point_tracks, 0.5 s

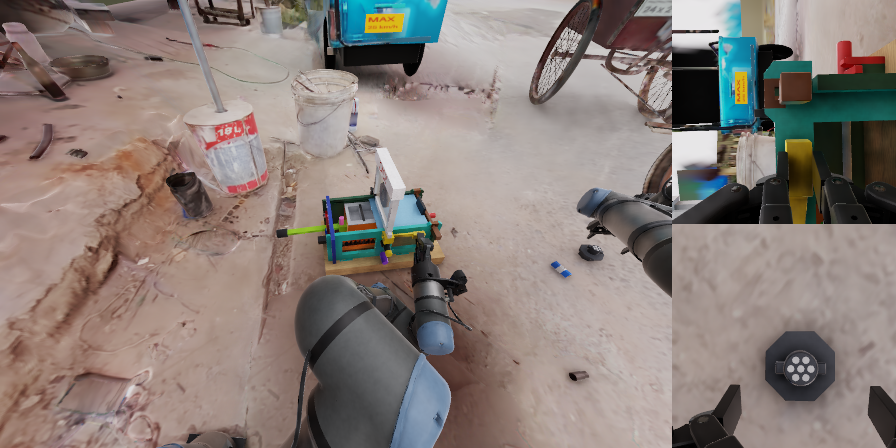R 910 68 793, 22 50 83, 69 52 -50, 85. L 262 45 731, 14 -71 69, 2 70 72, 18. Camera 750, -3 -66 -75
0: (634.9, 226.7, 0.692)
1: (586.0, 235.8, 0.819)
2: (625.5, 253.3, 0.766)
10: (424.7, 271.2, 0.648)
11: (418.5, 242.4, 0.745)
12: (421.4, 234.4, 0.717)

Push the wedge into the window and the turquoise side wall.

0: (634.7, 226.6, 0.693)
1: (585.8, 235.7, 0.819)
2: (625.5, 253.3, 0.766)
10: (423.1, 271.7, 0.649)
11: (417.7, 241.0, 0.739)
12: (419.2, 236.8, 0.724)
